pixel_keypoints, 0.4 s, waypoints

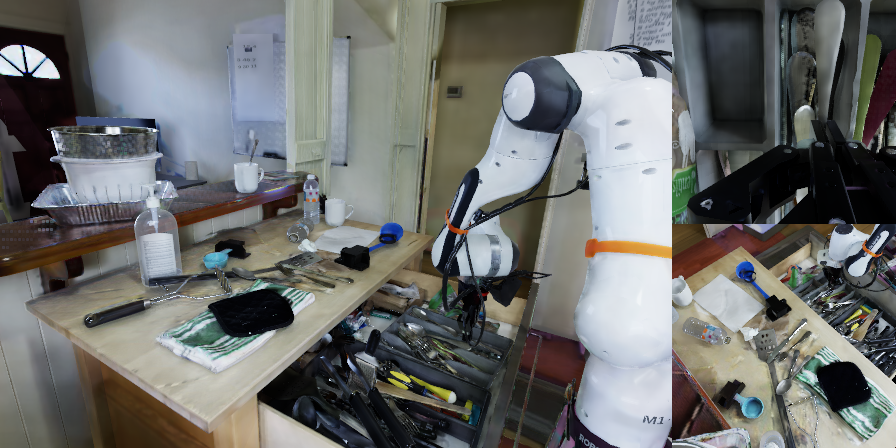R 353 302 1022, 0 96 30, -59 24 -77, 6. Camera 464, 2 -95 -30

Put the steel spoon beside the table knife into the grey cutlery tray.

R632611517628668514626672520
